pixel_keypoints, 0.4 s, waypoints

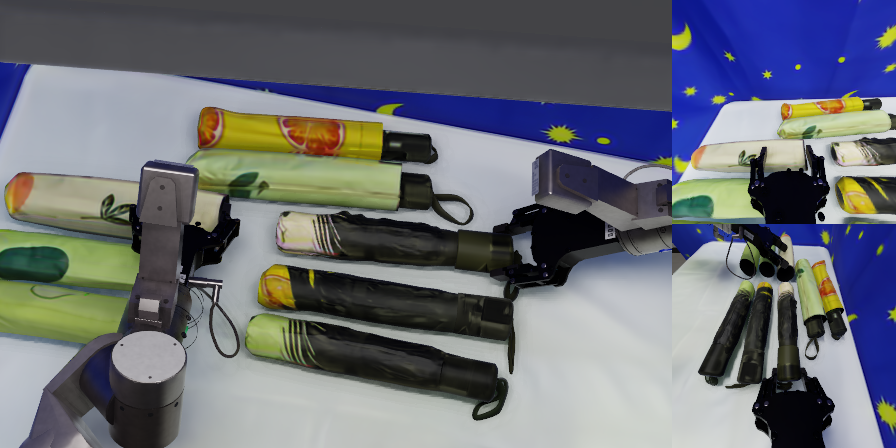R 179 30 1004, -71 20 68, 12 -91 40, 42. L -154 -15 988, 4 -58 81, 99 14 5, 70. Camera 969, 0 -39 -92

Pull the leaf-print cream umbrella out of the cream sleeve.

R796539492690587499692562484 L327576473394474475306456475
